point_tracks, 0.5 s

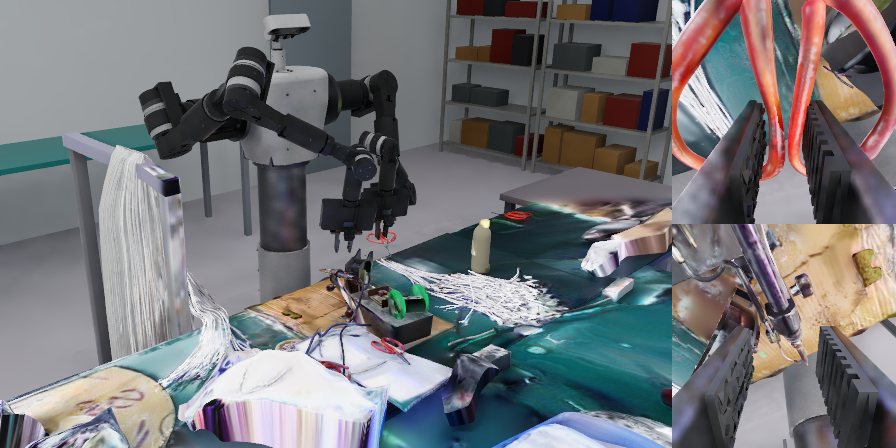R 19 63 1822, -13 85 52, -98 -2 -22, 29. L 138 31 2007, -6 87 49, -94 11 -31, 17. Camera 894, 0 -94 -34
0: (348.9, 209.5, 1.760)
1: (351.6, 246.8, 1.828)
2: (334.2, 246.6, 1.817)
10: (384.9, 199.1, 1.949)
11: (375.6, 234.8, 2.002)
12: (386.7, 233.4, 2.013)

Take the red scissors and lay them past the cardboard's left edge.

0: (304.8, 237.7, 1.764)
1: (312.2, 272.6, 1.841)
2: (288.9, 279.8, 1.792)
10: (376.6, 219.8, 2.058)
11: (366.8, 251.3, 2.117)
12: (371.6, 249.9, 2.128)
